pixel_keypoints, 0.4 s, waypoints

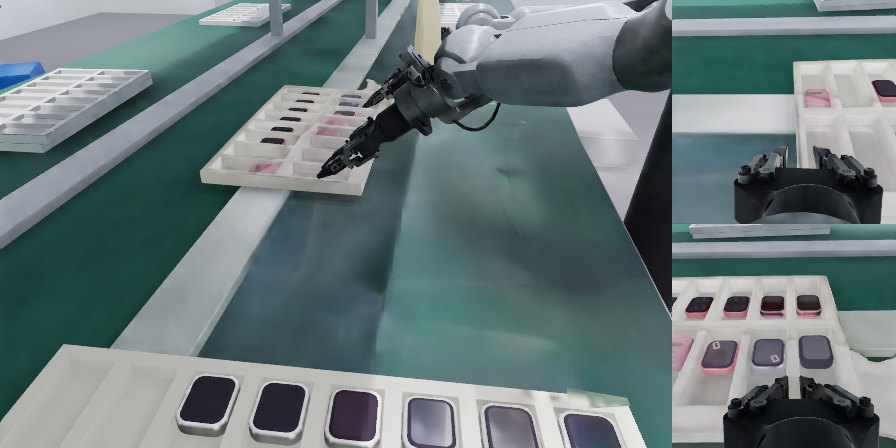R 75 -292 1197, -77 44 47, 21 -53 82, 14. L -18 -92 826, -75 45 49, 22 -53 82, 33. Camera 425, -1 -84 -54

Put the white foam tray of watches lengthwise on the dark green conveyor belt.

R571280500529325505531320495 L549364500497410503488432498
